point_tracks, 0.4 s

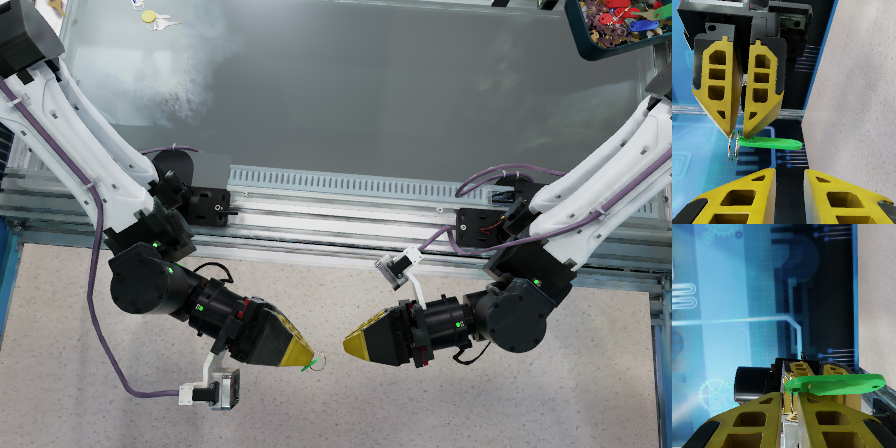R -37 150 496, 90 42 -10, 3 17 98, 5. L 21 148 526, -97 24 7, 9 7 99, 13. Camera 752, 0 -20 -98
0: (213.2, 308.2, 0.509)
1: (302.8, 355.2, 0.484)
2: (305.2, 352.5, 0.509)
10: (450.5, 323.1, 0.517)
11: (354.2, 342.0, 0.542)
12: (352.8, 347.7, 0.509)

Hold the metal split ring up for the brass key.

0: (213.1, 308.2, 0.508)
1: (302.9, 355.1, 0.486)
2: (304.8, 352.9, 0.505)
10: (447.9, 327.5, 0.501)
11: (348.2, 352.5, 0.515)
12: (348.5, 355.9, 0.481)
